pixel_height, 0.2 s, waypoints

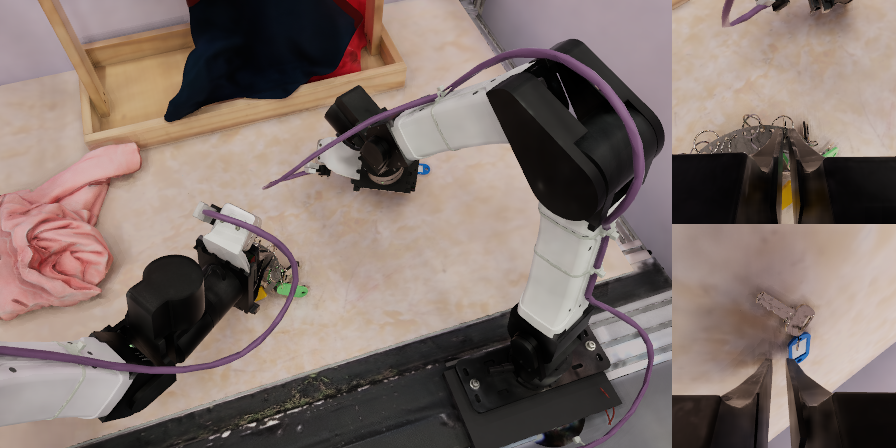R 113 705 523, 11 86 50, 14 -51 85, 12. L -105 639 339, 47 27 84, 87 0 -49, 6. Camera 724, -1 85 52, 100 1 0

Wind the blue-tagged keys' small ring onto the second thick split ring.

R400166029504500505499 L264255086500500500494
